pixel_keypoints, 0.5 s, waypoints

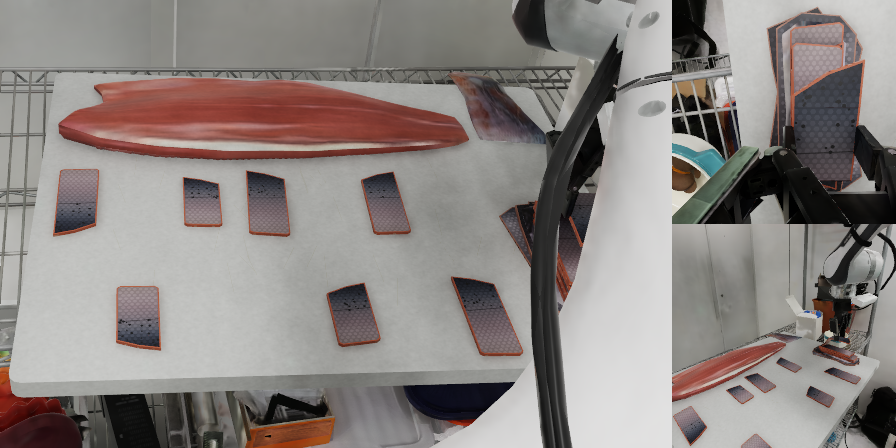R 286 -20 1047, -11 78 62, -99 -3 -14, 47. Camera 744, 13 -75 -64

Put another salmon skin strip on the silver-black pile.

R775388515753514514731513519
